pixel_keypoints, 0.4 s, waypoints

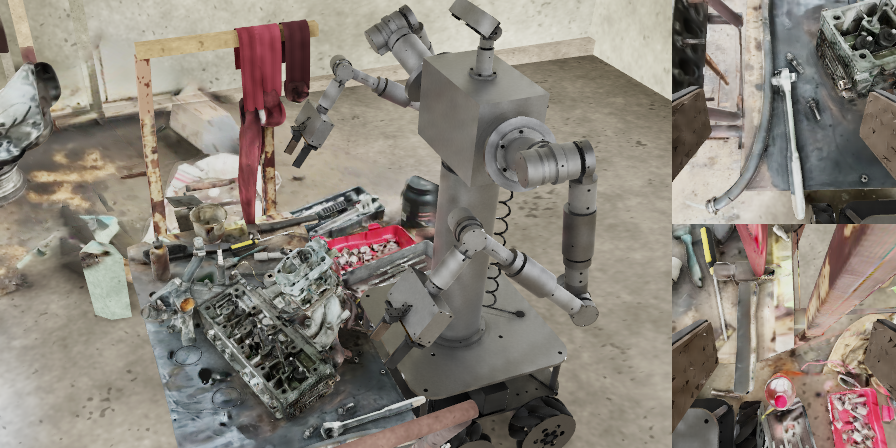R -127 -202 2276, -52 79 32, -32 -52 79, 78. L 100 256 1561, -57 77 30, -30 -53 79, 78. Camera 1317, 0 -83 -56

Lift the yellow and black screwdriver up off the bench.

R474375490456429501450416484 L583621499
